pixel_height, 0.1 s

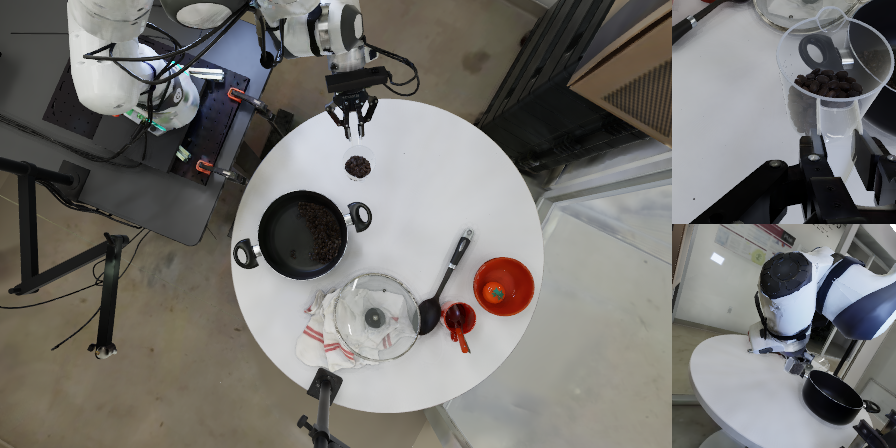R 48 1132 282, 13 58 -81, -99 0 -16, 24. Camera 1333, 0 100 5, 100 0 0

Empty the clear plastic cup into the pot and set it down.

R355136198500500500476
